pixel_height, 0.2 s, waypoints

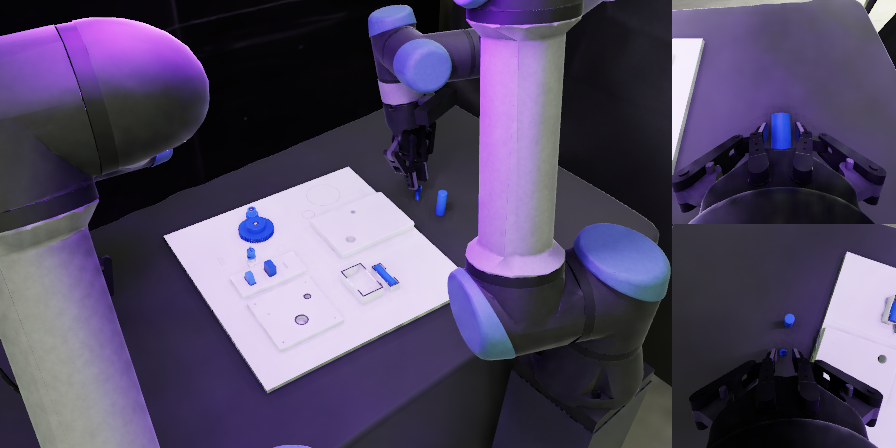R 145 782 1045, 20 97 -15, -62 0 -78, 25. L -372 797 700, 25 88 -41, -85 0 -52, 43. Camera 835, 0 65 76, 100 0 0

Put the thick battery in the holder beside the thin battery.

R417175054501500500499 L085326037500500499501
